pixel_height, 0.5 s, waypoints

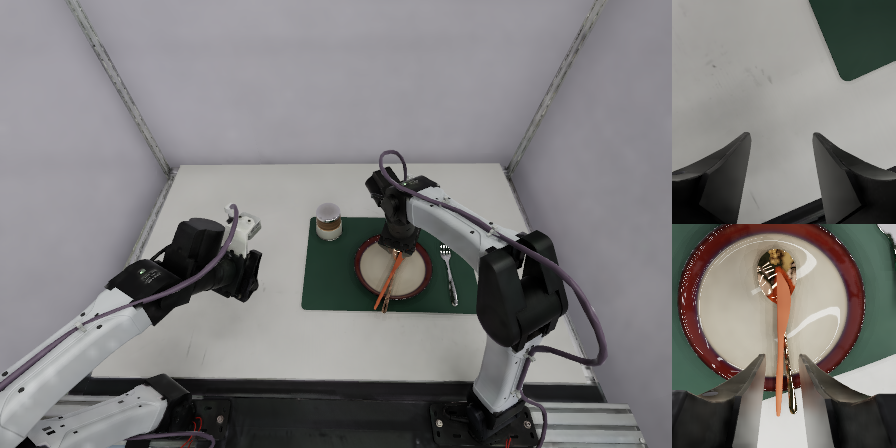R 134 690 464, 20 91 36, 90 -3 -43, 30. L -208 634 361, 30 72 63, 90 1 -44, 50. Camera 796, -2 78 62, 100 2 0

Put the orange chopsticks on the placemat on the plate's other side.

R395263050502501501501 L245278162500500500501
